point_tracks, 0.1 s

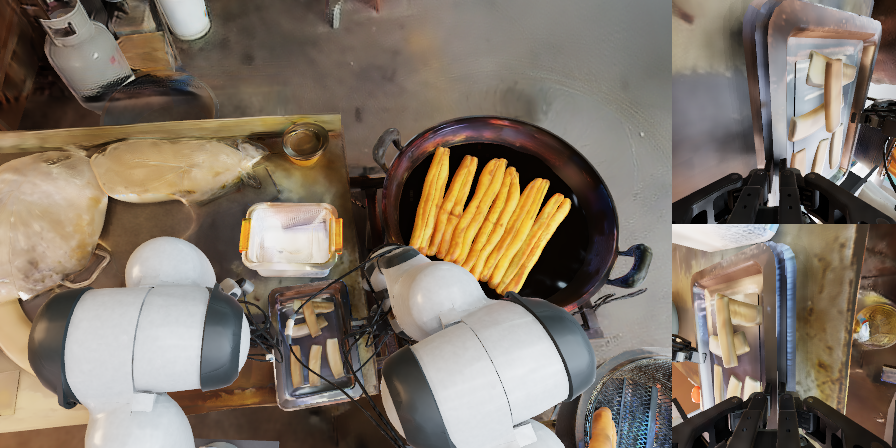R 36 275 1103, -61 44 66, 78 17 60, 10. L -149 296 1089, 67 49 56, 74 -40 -54, 10. Camera 1148, 0 -45 -89
0: (383.0, 319.6, 1.024)
1: (345.8, 333.5, 1.094)
2: (354.9, 333.8, 1.112)
10: (237.0, 326.6, 1.022)
11: (279.6, 342.4, 1.081)
12: (271.6, 345.4, 1.097)

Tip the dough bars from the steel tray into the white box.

0: (384.1, 319.4, 1.010)
1: (348.1, 333.7, 1.083)
2: (354.3, 333.9, 1.095)
10: (235.7, 326.6, 1.008)
11: (277.6, 343.4, 1.070)
12: (272.0, 345.5, 1.081)
